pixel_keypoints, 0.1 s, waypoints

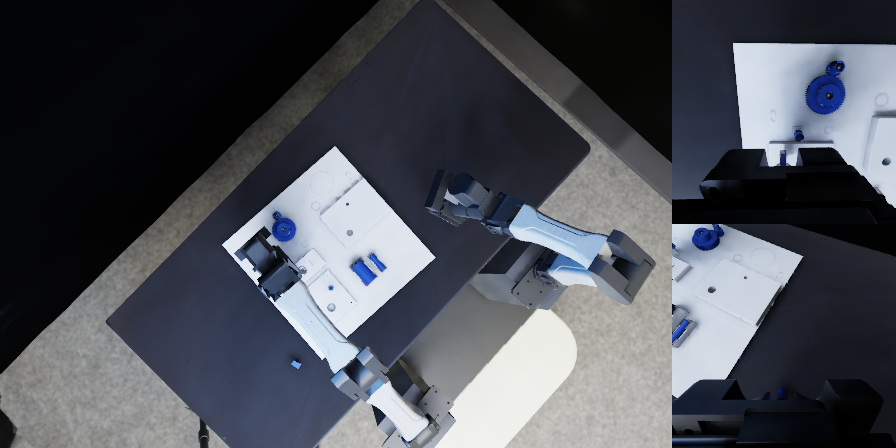R 271 -44 1402, -52 -13 84, 36 -93 8, 36. L -110 136 1369, -11 -3 99, 74 -67 6, 8. Camera 1428, 0 -8 -100

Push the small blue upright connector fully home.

R642482500604487500611460500 L458594502459581502453590502
